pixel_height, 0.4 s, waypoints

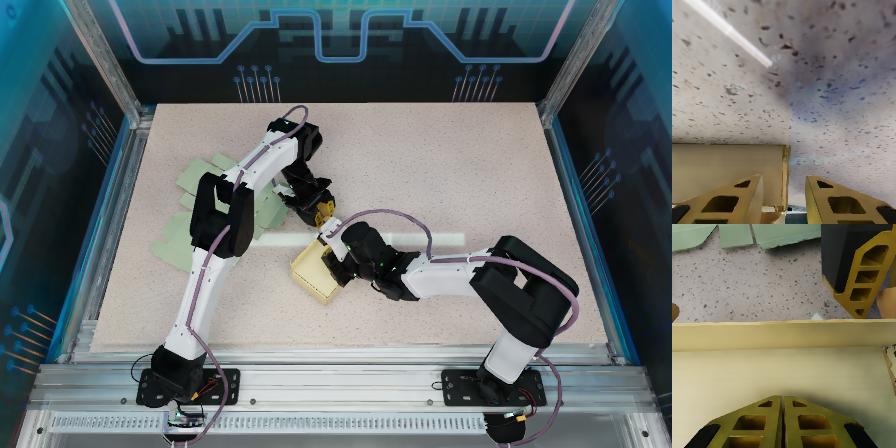R -17 893 440, -58 64 50, 65 0 76, 0. L -31 905 536, 40 85 -35, 64 2 77, 22. Camera 946, 0 86 50, 100 0 0

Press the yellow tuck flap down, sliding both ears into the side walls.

R330256050498499498500 L325218056503504503499
